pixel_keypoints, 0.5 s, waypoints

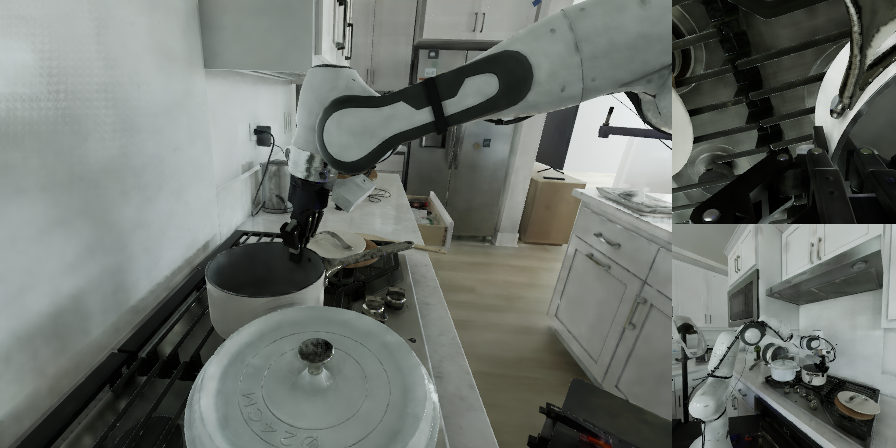R -76 61 660, -21 89 42, -38 32 -87, 7. Camera 425, 4 -93 -36

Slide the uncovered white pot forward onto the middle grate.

R495457520484536515480541524
